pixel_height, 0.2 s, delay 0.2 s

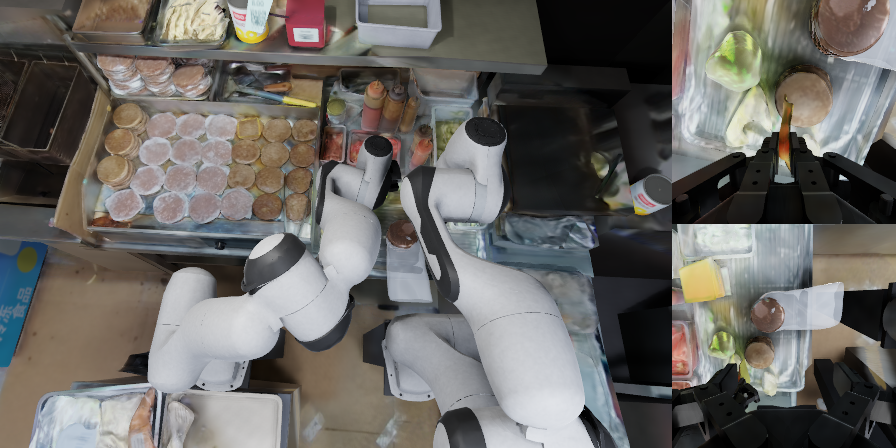R 257 855 354, -1 100 0, -5 0 -100, 85. L 108 1105 480, -2 100 1, 17 1 -99, 9. Camera 1313, 2 94 33, 100 -2 0

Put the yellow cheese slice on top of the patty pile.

L366205161499500498491
